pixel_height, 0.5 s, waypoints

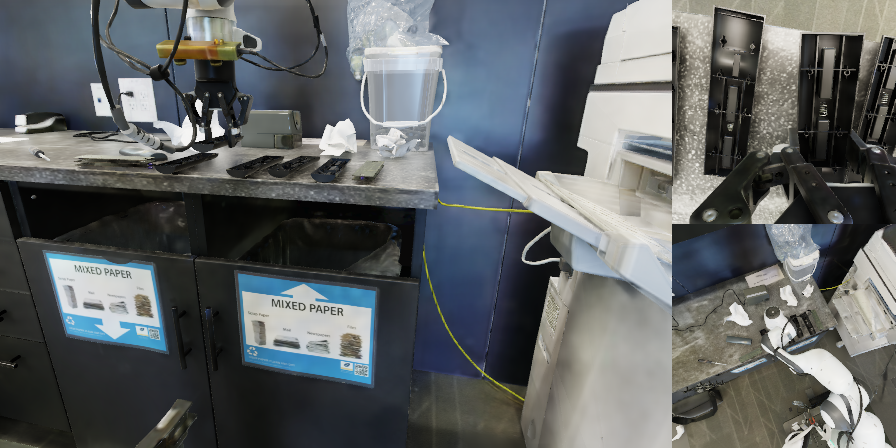R -233 97 780, -2 100 -1, -100 -2 9, 44. Camera 149, 0 33 94, 100 -1 0

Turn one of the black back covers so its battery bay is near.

R222157022501515498460
